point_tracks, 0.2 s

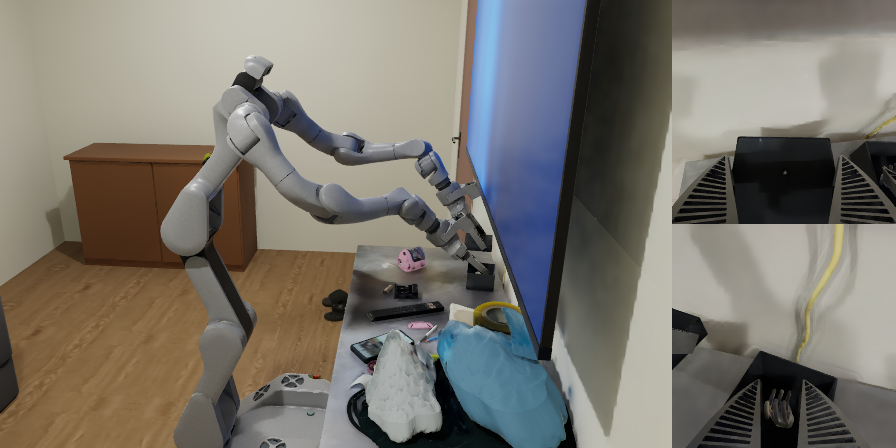R 491 150 2004, 74 59 33, 14 34 -93, 40. L 524 58 2135, 59 80 14, -23 34 -91, 110. Base. Camera 887, 0 -94 -34
0: (458.8, 248.1, 1.964)
1: (479.4, 265.2, 2.032)
2: (486.1, 272.5, 1.976)
10: (464.1, 213.3, 2.118)
11: (482.7, 246.9, 2.075)
12: (483.0, 233.8, 2.194)
base: (0.000, 0.000, 0.000)

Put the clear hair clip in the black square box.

0: (458.8, 248.2, 1.964)
1: (479.1, 264.8, 2.034)
2: (486.4, 272.9, 1.973)
10: (464.0, 213.3, 2.118)
11: (482.7, 246.6, 2.077)
12: (483.0, 234.0, 2.191)
